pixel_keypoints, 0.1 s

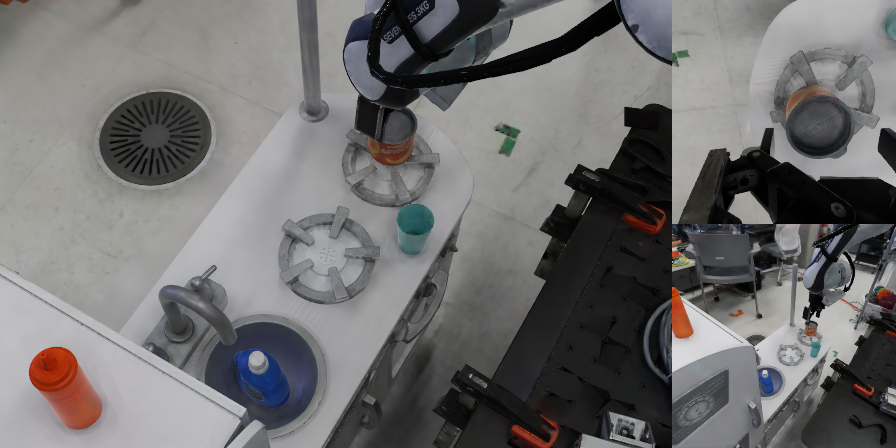R 79 -145 1209, 1 49 87, -55 73 -40, 88. Camera 1103, 0 -47 -88

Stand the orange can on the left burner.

R562270523578311521534396521
